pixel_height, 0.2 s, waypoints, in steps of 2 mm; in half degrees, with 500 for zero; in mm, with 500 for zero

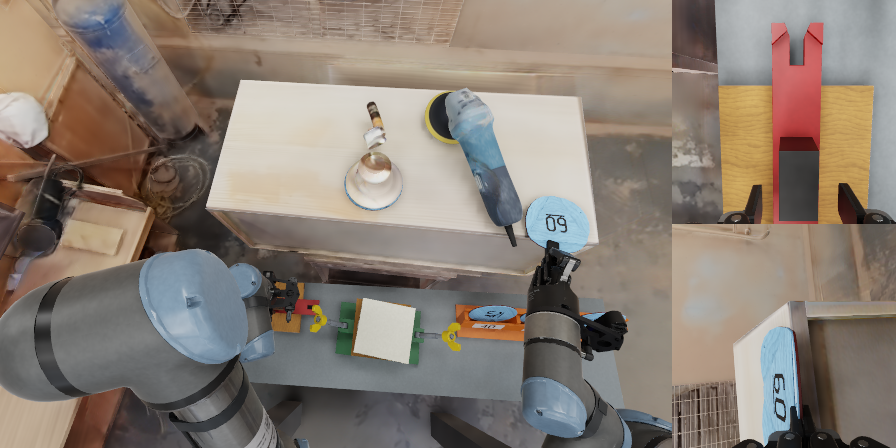R 389 655 193, 37 34 87, -10 94 -33, 4. L -217 1015 146, 0 100 0, -6 0 -100, 55. Camera 1770, -3 94 35, 100 3 0

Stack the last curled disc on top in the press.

R555246562500500500497 L273302378500500500501
